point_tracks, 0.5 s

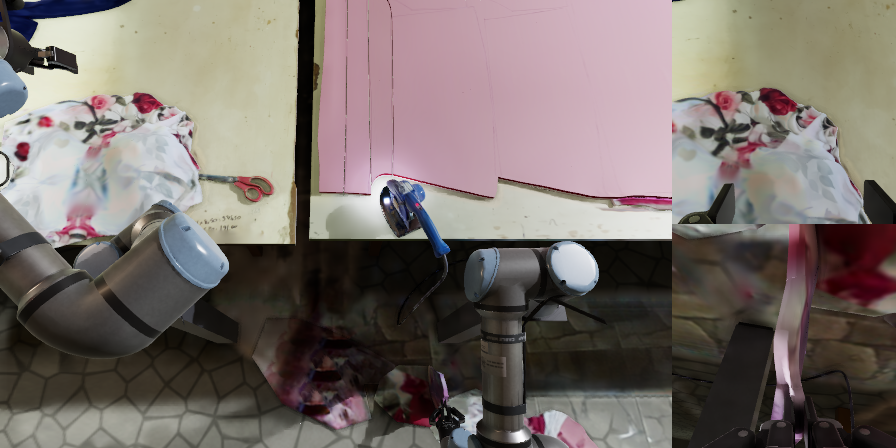R 409 682 1572, 8 -41 91, -98 13 14, 9. L -577 -318 851, 0 -11 99, 100 -1 0, 87. Camera 1979, -1 -37 -93
0: (449.1, 430.9, 1.463)
1: (447.6, 403.3, 1.570)
2: (439.8, 403.9, 1.574)
10: (9.2, 51.4, 0.732)
11: (81.1, 69.0, 0.851)
12: (29.0, 69.8, 0.851)

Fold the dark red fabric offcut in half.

0: (438.1, 432.2, 1.470)
1: (435.8, 404.2, 1.577)
2: (430.5, 405.2, 1.580)
